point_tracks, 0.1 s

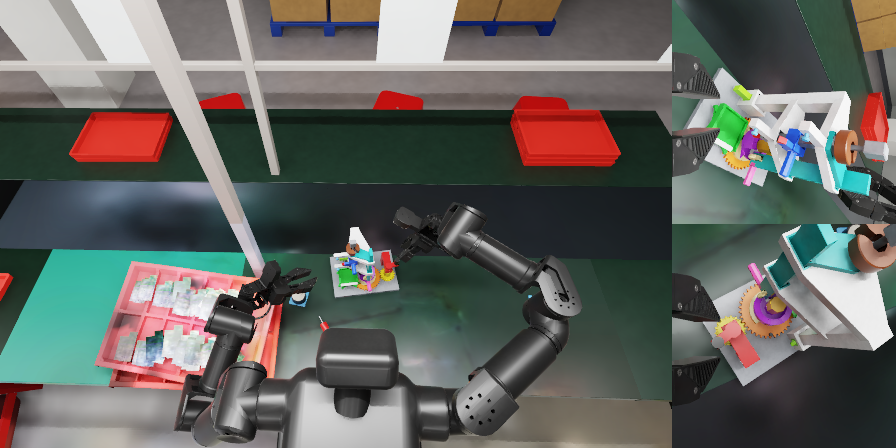R 226 93 1254, -30 37 88, 41 -78 47, 35. L -87 178 1246, 68 -16 72, 62 66 -43, 28. Camera 1319, -2 -53 -85
0: (421.0, 239.9, 1.148)
1: (400.5, 258.4, 1.241)
2: (405.7, 245.1, 1.266)
10: (282.2, 287.2, 1.160)
11: (314.4, 282.3, 1.235)
12: (306.0, 271.9, 1.256)

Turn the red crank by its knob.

0: (421.2, 242.4, 1.164)
1: (401.3, 260.8, 1.256)
2: (406.4, 247.7, 1.282)
10: (282.2, 287.2, 1.160)
11: (314.5, 282.3, 1.235)
12: (305.9, 271.9, 1.257)
